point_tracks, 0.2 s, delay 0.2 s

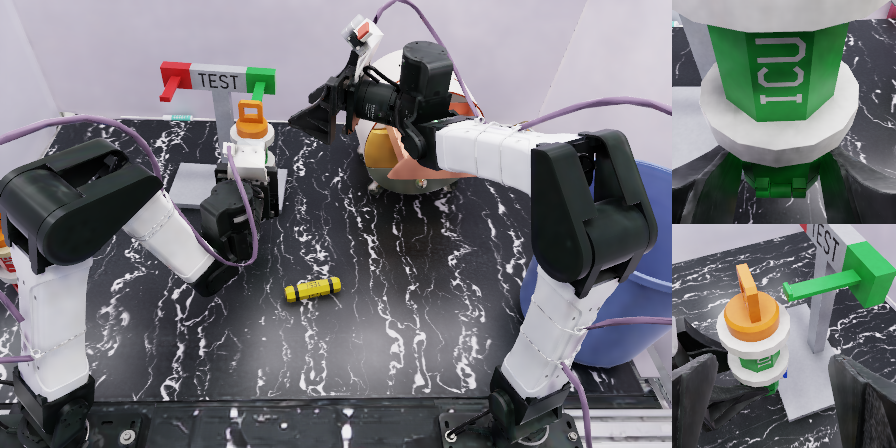R -46 -187 770, -93 -29 23, 37 -65 67, 70. L -146 -77 876, 2 -73 68, 100 6 3, 46. Camera 708, 6 -69 -72
0: (379.2, 123.9, 0.742)
1: (294.7, 119.8, 0.740)
2: (317.9, 91.8, 0.799)
10: (244.8, 230.6, 0.795)
11: (273.1, 181.9, 0.877)
12: (236.1, 179.7, 0.875)

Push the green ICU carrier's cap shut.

0: (379.4, 124.1, 0.742)
1: (294.8, 119.9, 0.739)
2: (318.1, 91.9, 0.799)
10: (246.2, 228.4, 0.809)
11: (271.5, 181.2, 0.893)
12: (241.0, 178.9, 0.890)
